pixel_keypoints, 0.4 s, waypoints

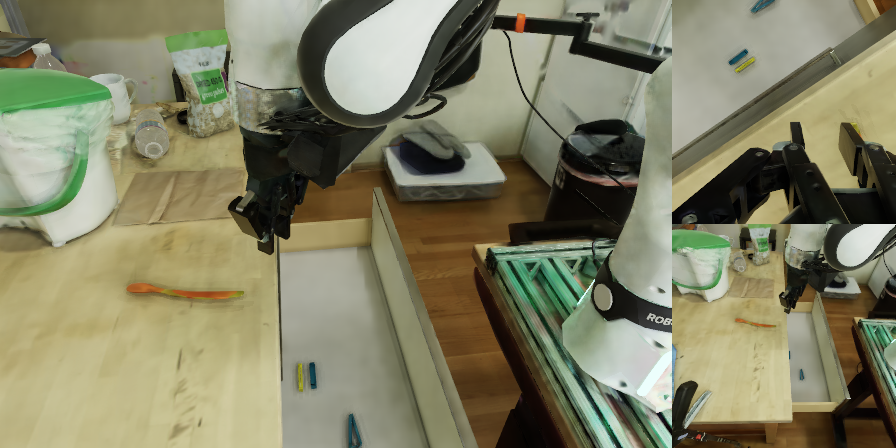R -79 17 591, -8 77 63, -49 52 -70, 32. Camera 459, 0 -80 -60

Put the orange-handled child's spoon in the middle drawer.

R346442508373538508357582494
